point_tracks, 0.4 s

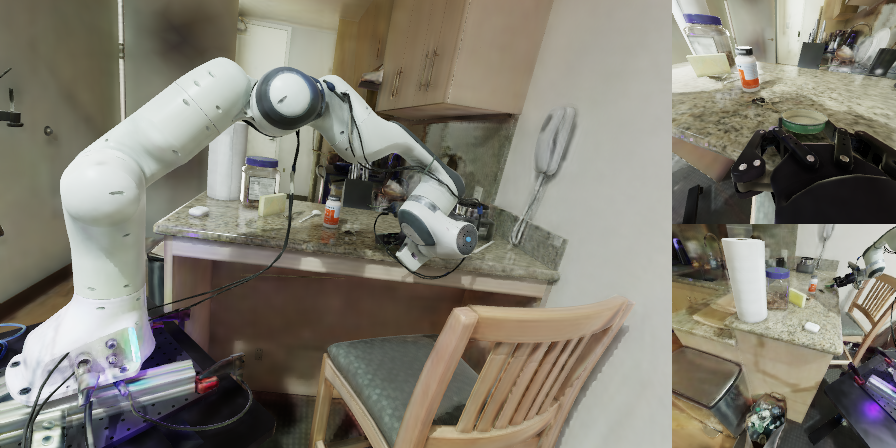R 160 47 1072, -37 3 93, 93 2 37, 70. Camera 336, 15 -95 -28
0: (410.0, 239.3, 0.961)
1: (374.9, 239.1, 1.055)
2: (400.4, 239.1, 1.089)

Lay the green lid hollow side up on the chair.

0: (410.0, 238.4, 0.965)
1: (381.2, 238.5, 1.068)
2: (395.4, 238.9, 1.086)
